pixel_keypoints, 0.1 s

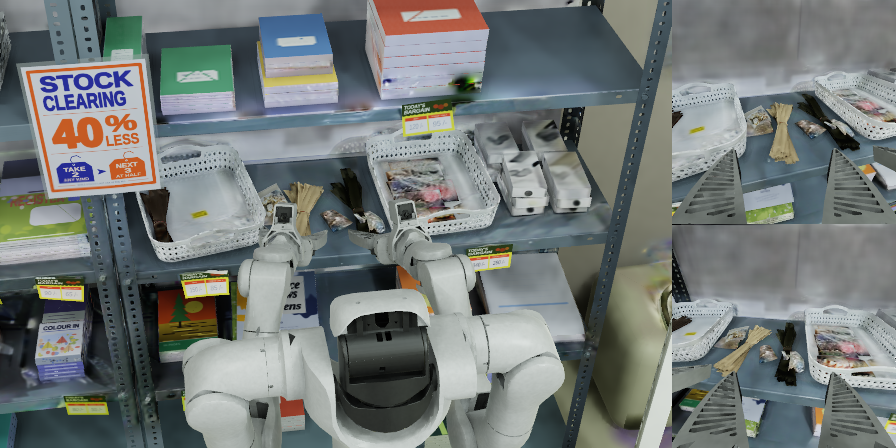R 94 11 2131, -24 -20 95, 96 -17 21, 119. L -87 20 2131, 8 -19 98, 100 6 -7, 119. Base. Camera 1451, 0 -78 -62

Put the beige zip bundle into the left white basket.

R561526500514516500574499500 L452532500 B509499500
